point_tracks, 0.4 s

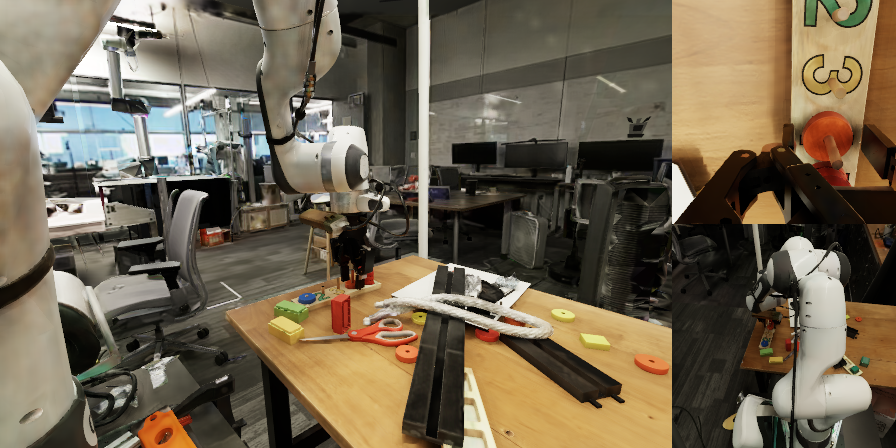R 38 134 776, 3 98 21, -57 -15 81, 50. Camera 319, -3 -98 -21
0: (351.1, 231.3, 0.751)
1: (361.4, 285.9, 0.748)
2: (343.4, 277.1, 0.804)

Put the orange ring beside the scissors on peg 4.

0: (356.6, 203.7, 0.704)
1: (364.8, 262.4, 0.698)
2: (350.2, 253.7, 0.761)
